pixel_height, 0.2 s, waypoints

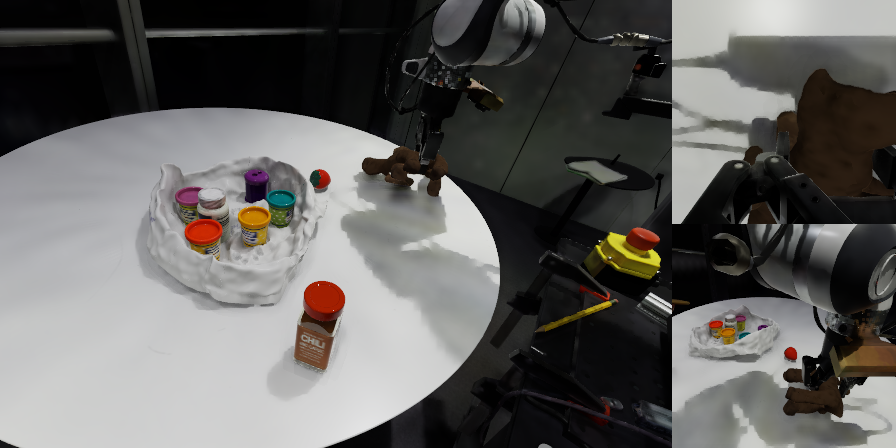R 228 291 663, 1 100 -1, -9 -1 -100, 57. Camera 366, 8 58 81, 99 -14 0

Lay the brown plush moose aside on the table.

R416165069501500500527
